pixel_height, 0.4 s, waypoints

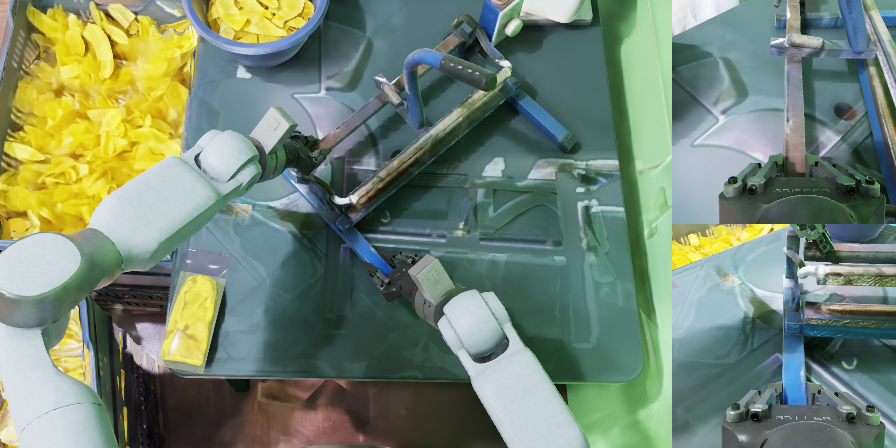R 66 1284 361, -46 71 53, 75 -1 66, 26. L -22 1237 557, 47 77 43, 67 1 -74, 23. Camera 1306, 0 95 32, 100 0 0

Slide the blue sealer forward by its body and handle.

R370259025501499502474 L322150064500500500477
